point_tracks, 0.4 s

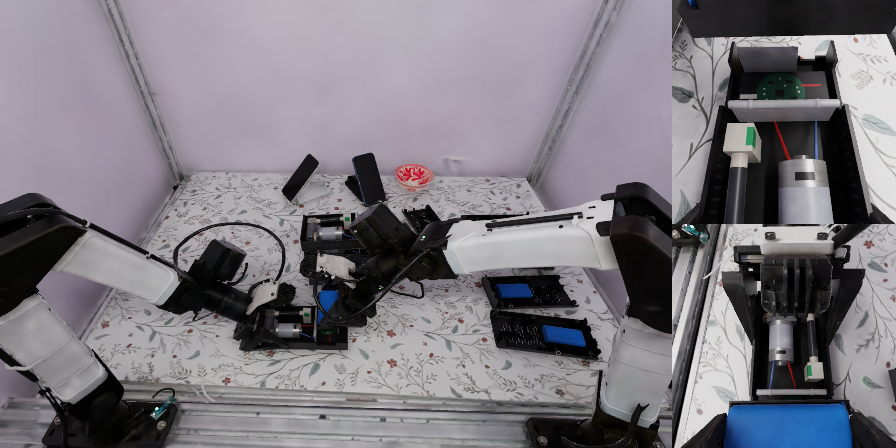R -15 151 639, -70 52 48, 2 -67 75, 73. L -104 207 698, 80 47 38, -4 67 -74, 84. Camera 643, -1 -74 -67
0: (376.6, 275.7, 0.581)
1: (327.0, 326.8, 0.604)
2: (328.8, 284.6, 0.674)
10: (231.3, 303.1, 0.652)
11: (280.9, 349.6, 0.659)
12: (288.6, 304.1, 0.737)

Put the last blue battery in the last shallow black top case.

0: (380.4, 272.6, 0.577)
1: (330.5, 320.0, 0.607)
2: (331.5, 285.4, 0.664)
10: (227.2, 311.4, 0.655)
11: (274.4, 356.7, 0.669)
12: (280.8, 317.8, 0.740)
